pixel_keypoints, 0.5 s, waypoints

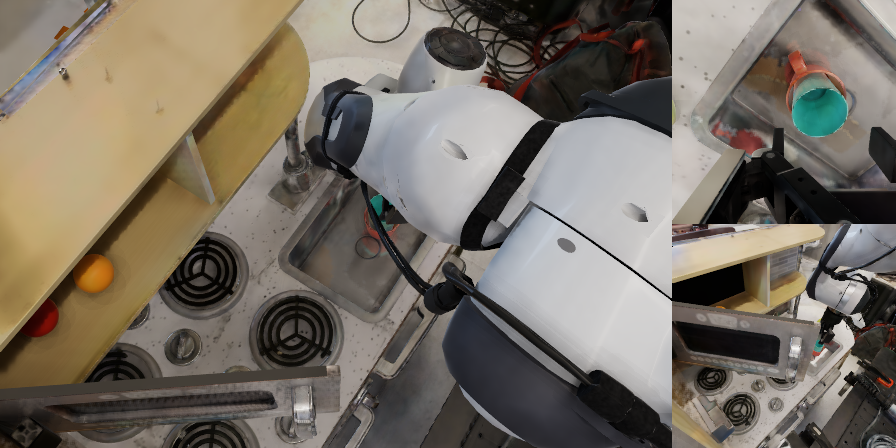R 73 -42 1037, -13 43 90, 12 90 -41, 65. Camera 970, 0 -41 -91

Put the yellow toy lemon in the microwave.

R599212540552272520579330527
